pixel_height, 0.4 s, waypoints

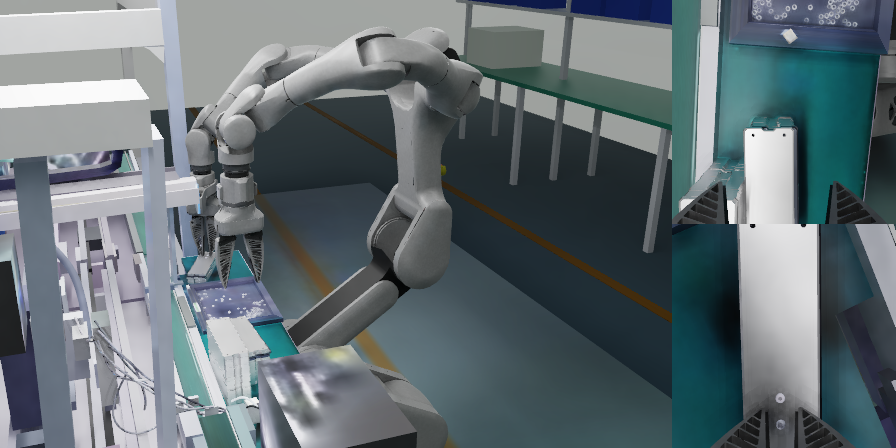R -378 827 2038, 0 100 0, -100 0 6, 17. L -210 680 1515, -1 100 -1, 92 1 40, 65. Base. Camera 870, 0 34 94, 100 0 0

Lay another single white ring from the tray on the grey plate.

R207250048499499500502 L241278190500500500501
